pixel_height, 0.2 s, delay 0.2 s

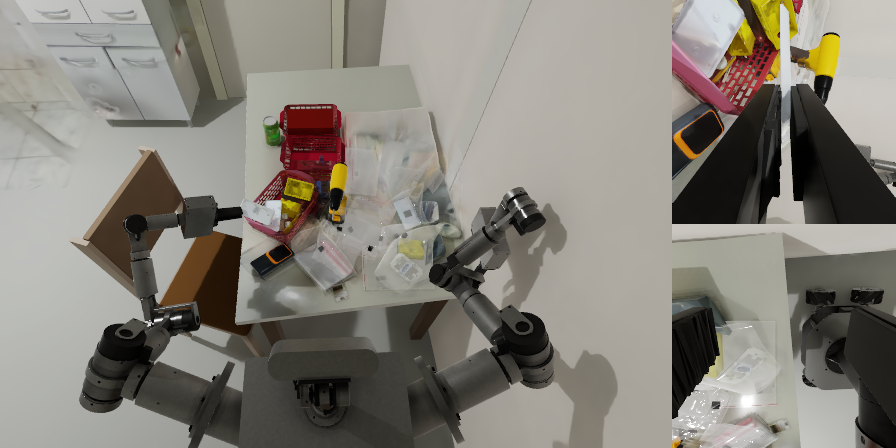R 411 1013 505, 0 100 -5, 3 -5 -100, 72. L -306 1031 679, 84 37 39, 34 -93 15, 5. Camera 1242, 1 85 53, 100 -1 0

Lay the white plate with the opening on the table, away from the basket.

R475260229500500500500 L241241142503511489497
